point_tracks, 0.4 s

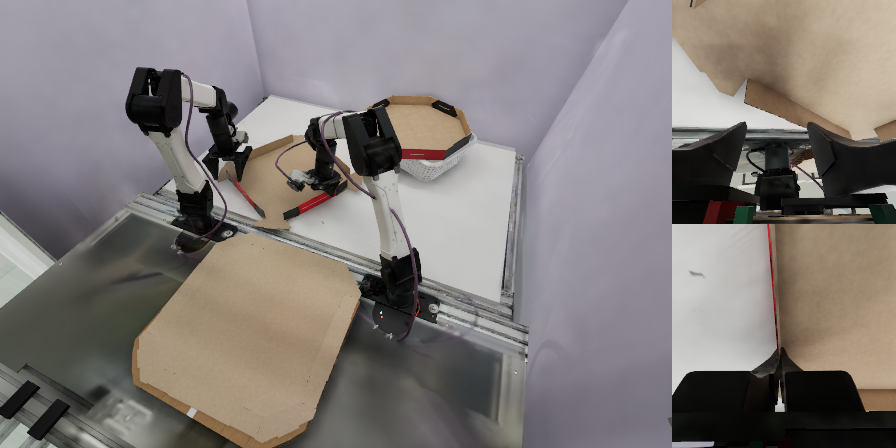R -20 -97 1051, -12 75 65, -61 -57 54, 1. L -358 -159 1069, 5 74 67, 98 8 -16, 82. Camera 735, 0 -67 -74
0: (334.1, 162.1, 0.972)
1: (331.8, 195.8, 1.045)
2: (327.9, 192.5, 1.057)
10: (217.5, 143.5, 0.989)
11: (242.7, 177.1, 1.061)
12: (214.2, 175.4, 1.078)

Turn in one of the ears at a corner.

0: (334.1, 162.0, 0.972)
1: (331.7, 195.7, 1.045)
2: (328.0, 192.5, 1.056)
10: (233.0, 149.3, 1.013)
11: (255.4, 180.4, 1.097)
12: (226.5, 178.0, 1.105)
